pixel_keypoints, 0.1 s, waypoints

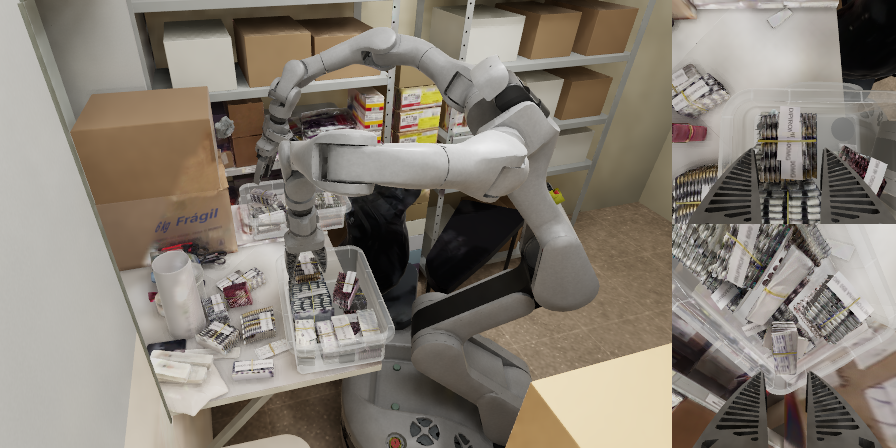R -261 -168 1583, -32 69 65, -41 52 -75, 55. L -82 132 1262, 1 71 71, 97 -17 15, 85. Camera 932, 0 -83 -56

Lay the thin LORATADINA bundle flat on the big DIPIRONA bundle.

R434389500433422503420438498 L468521498489559498450570497
